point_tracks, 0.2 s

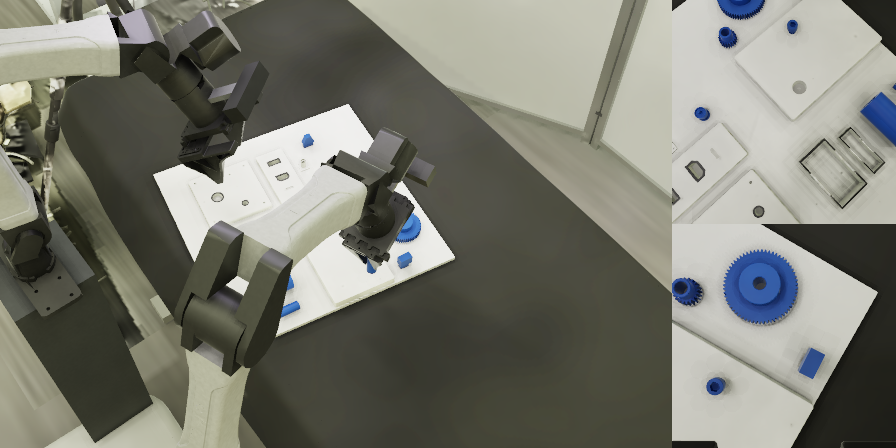R 52 56 1203, 21 29 93, 84 44 -33, 13. L -170 -99 1229, 52 61 61, -29 79 -55, 73. Camera 1098, 0 -58 -81
0: (355.1, 240.0, 1.091)
1: (361.0, 256.5, 1.209)
2: (379.9, 266.7, 1.198)
10: (175.2, 104.5, 1.157)
11: (213.9, 182.3, 1.204)
12: (235.9, 136.9, 1.255)

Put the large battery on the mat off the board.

0: (363.9, 251.4, 1.063)
1: (377.0, 267.2, 1.178)
2: (388.0, 274.3, 1.171)
10: (185.1, 112.2, 1.159)
11: (215.4, 192.9, 1.204)
12: (244.5, 149.4, 1.253)
